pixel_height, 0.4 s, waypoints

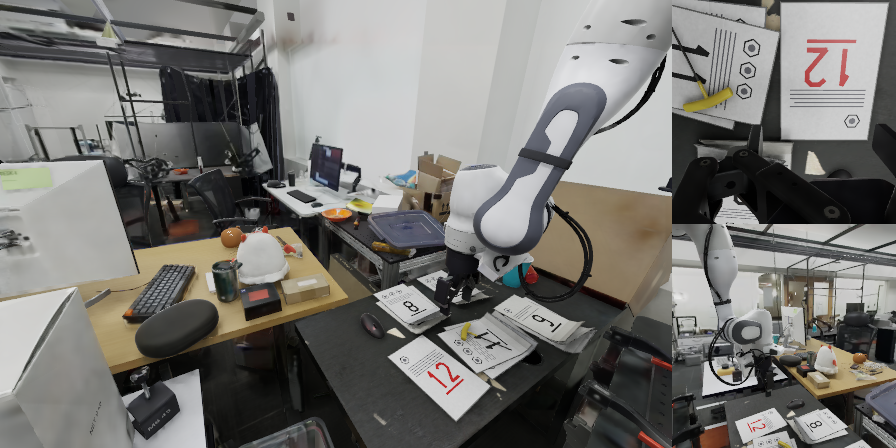R 295 432 550, 2 100 1, -83 3 -56, 86. Camera 615, 0 36 93, 100 0 0

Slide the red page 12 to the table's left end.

R447336118499511503500
